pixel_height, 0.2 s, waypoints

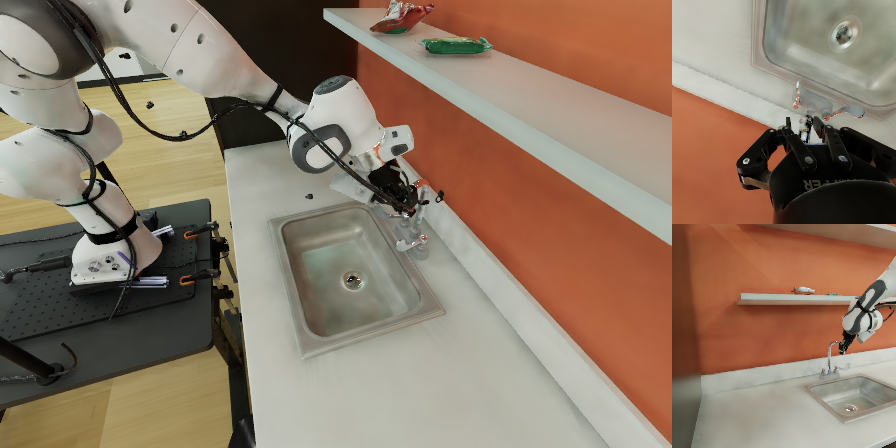R 161 481 555, 49 87 2, -56 30 78, 44. Camera 778, -1 69 72, 100 1 0

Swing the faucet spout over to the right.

R421216289488475498501
